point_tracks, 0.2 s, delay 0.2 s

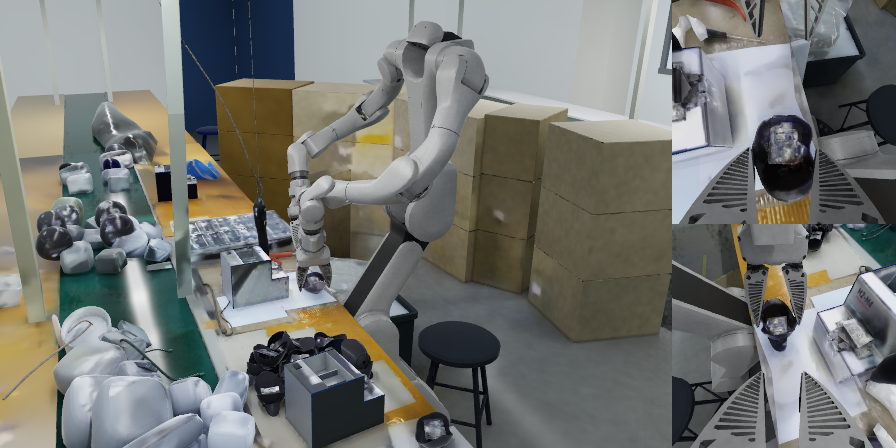R -99 85 2097, 11 97 -20, -99 10 -7, 47. L -70 196 1989, 1 76 66, 98 -12 13, 81. Camera 916, 0 -94 -34
0: (303.2, 214.7, 2.121)
1: (316.5, 248.2, 2.099)
2: (296.8, 250.1, 2.095)
10: (313.1, 258.1, 1.910)
11: (329.8, 282.8, 1.995)
12: (298.7, 287.1, 1.982)

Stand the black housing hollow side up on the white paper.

0: (302.1, 215.1, 2.122)
1: (315.3, 248.6, 2.102)
2: (296.0, 250.5, 2.096)
10: (313.4, 263.1, 1.921)
11: (329.6, 287.5, 2.006)
12: (299.8, 291.6, 1.994)
